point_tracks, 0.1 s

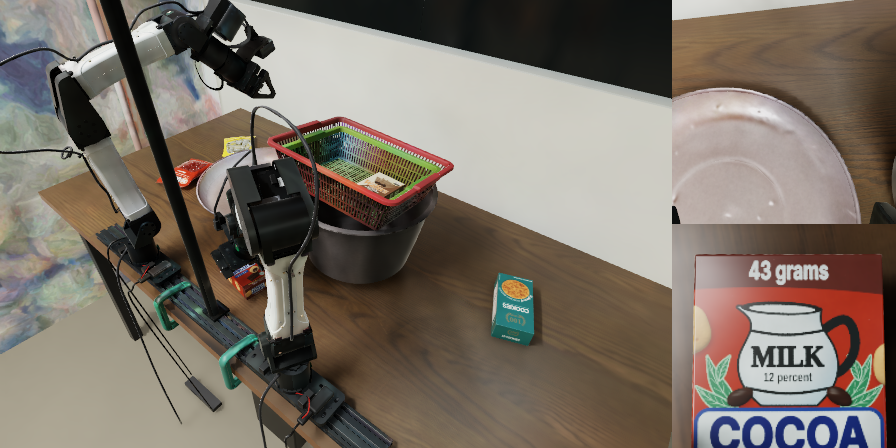R -226 91 998, -33 42 84, 76 -41 50, 85. L -174 -320 1009, 52 21 83, 69 47 -55, 59. Camera 759, 1 -77 -64
0: (248.6, 242.7, 0.897)
1: (220.9, 272.7, 0.972)
2: (259.6, 252.4, 1.025)
10: (227.0, 63.9, 0.909)
11: (273.6, 95.4, 0.987)
12: (253.9, 85.6, 1.031)

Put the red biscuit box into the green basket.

0: (249.2, 246.5, 0.902)
1: (221.6, 276.7, 0.976)
2: (260.5, 256.4, 1.029)
10: (227.0, 63.9, 0.909)
11: (273.7, 95.5, 0.987)
12: (253.8, 85.6, 1.031)
